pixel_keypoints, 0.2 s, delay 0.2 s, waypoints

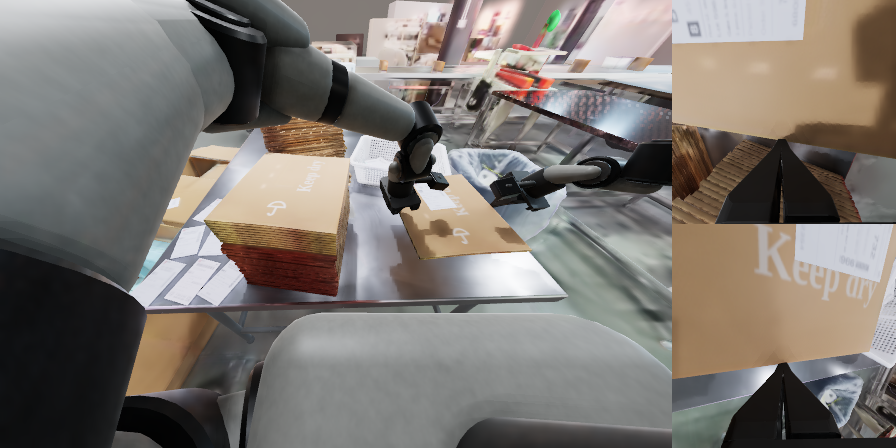R 439 -51 526, -25 38 89, -16 -92 35, 0. L 164 -34 520, 15 54 83, 16 82 -56, 0. Base. Camera 499, 0 -69 -72

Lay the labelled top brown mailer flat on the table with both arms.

R697479629652509605650499604 L569477630565518603563509602 B500500500
